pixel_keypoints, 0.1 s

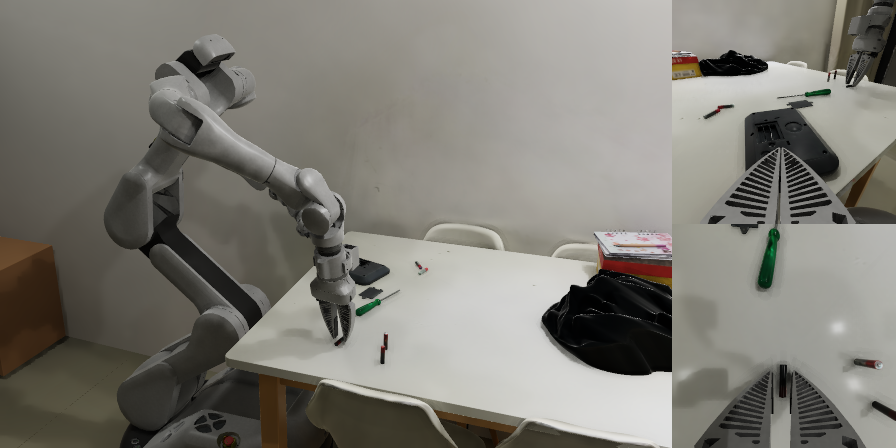R 11 261 1661, 11 86 50, 86 17 -47, 23. L 1 83 2113, 55 63 -55, -80 21 -56, 0. Camera 838, 0 -94 -34

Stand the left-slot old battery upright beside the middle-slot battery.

R493612487495661498513668495 L479506504497546505502544505
